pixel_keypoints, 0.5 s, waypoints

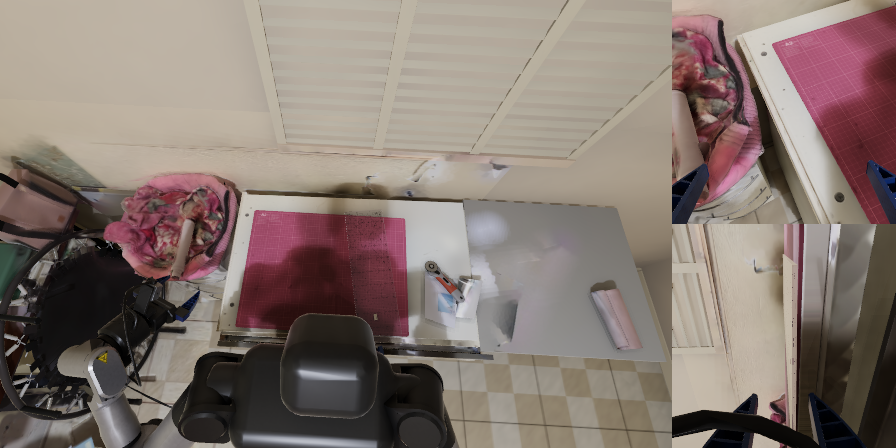R 145 424 1091, -10 -91 40, -2 40 91, 33. L -450 185 947, 34 -43 84, 91 39 -17, 102. Camera 1178, 1 -40 -92

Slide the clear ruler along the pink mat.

R547735516542676520540677509
